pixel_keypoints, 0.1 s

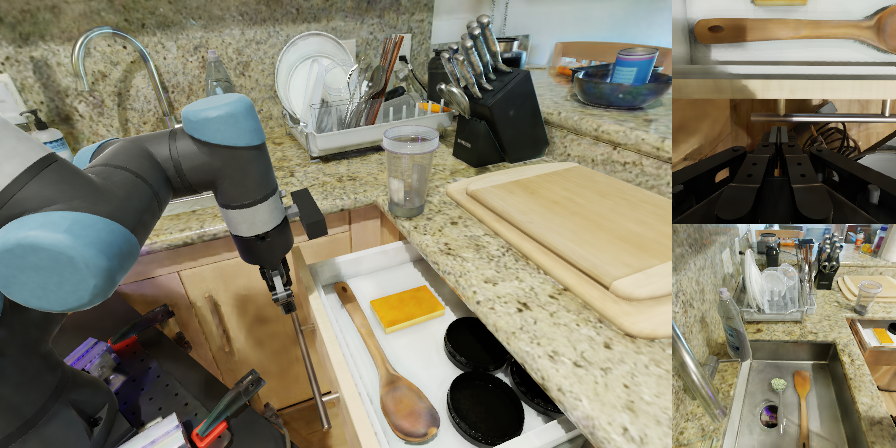R -76 120 511, 15 81 56, 31 50 -81, 1. Camera 509, -6 -84 -54

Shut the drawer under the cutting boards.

R425543516442627508443638515
